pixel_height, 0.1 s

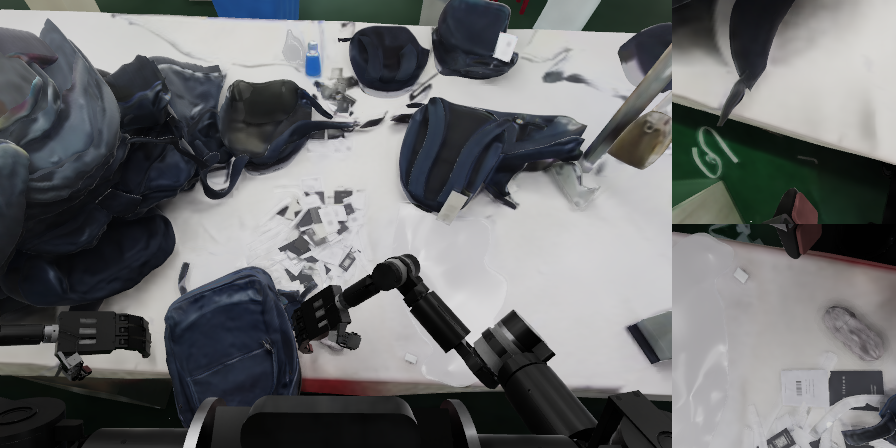R 20 1224 313, 8 66 -75, -40 71 58, 112, tips -37 85 165, 53 206 224, 49 233 199, 48 252 167. L -676 1242 249, 33 62 -71, -23 -67 -70, 113, tips -33 -92 164, 45 -212 207, 40 -239 183, 36 -257 152. Camera 1390, 0 87 49, 100 0 0

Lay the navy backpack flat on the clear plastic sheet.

R342339162502501496500t500500500i501500500m500500500r500500500 L103361140500500500499t500500500i500500500m501500500r500500500
